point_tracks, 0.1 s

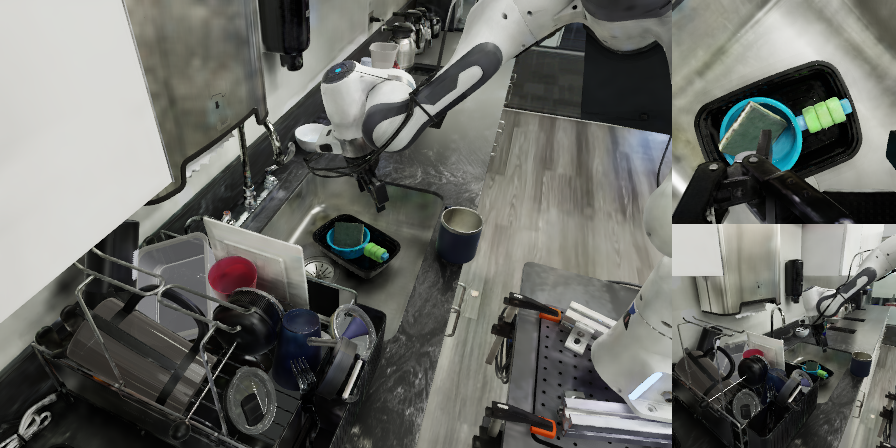R 87 -59 1075, 24 65 72, 42 60 -68, 84. Camera 705, 0 -77 -63
0: (362.6, 162.3, 0.988)
1: (362.4, 187.9, 1.110)
2: (382.8, 212.3, 1.039)

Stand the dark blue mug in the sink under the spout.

0: (372.6, 152.7, 0.959)
1: (376.3, 183.2, 1.076)
2: (388.7, 208.6, 0.997)
